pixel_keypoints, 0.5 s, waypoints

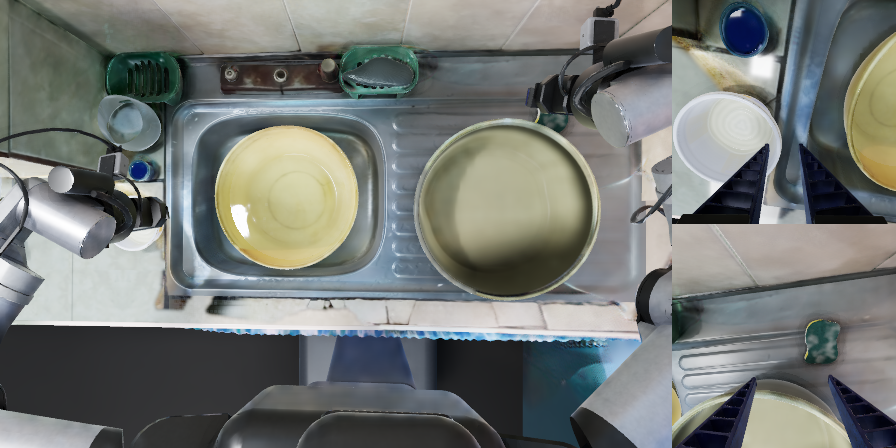R 365 -210 745, 4 -32 95, 100 8 -2, 72. L -352 -14 871, 5 -6 100, 98 -17 -6, 31. Camera 1033, -7 -1 -100

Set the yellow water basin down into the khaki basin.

R694363509639351507690355511 L296491497344479493317485498
